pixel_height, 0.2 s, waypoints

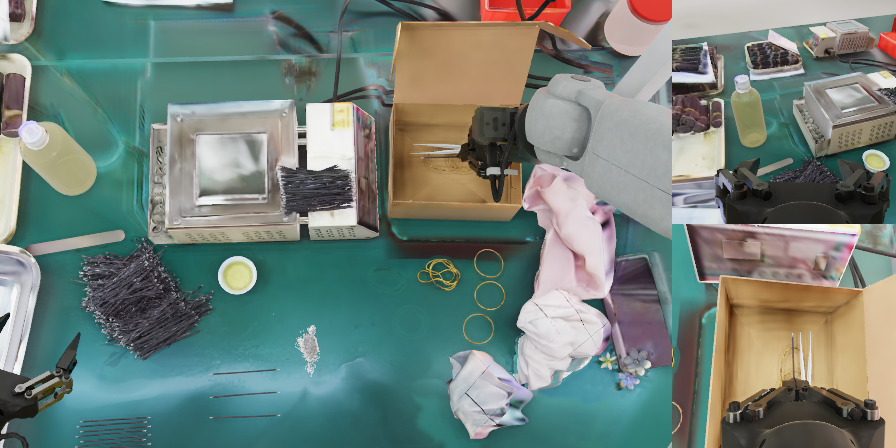R 182 1157 387, -25 95 17, -1 -18 98, 1. L -350 997 119, 22 57 79, 96 1 -27, 89. Camera 1212, 0 97 24, 100 0 0

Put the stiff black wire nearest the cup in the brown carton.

R460157046500500500499
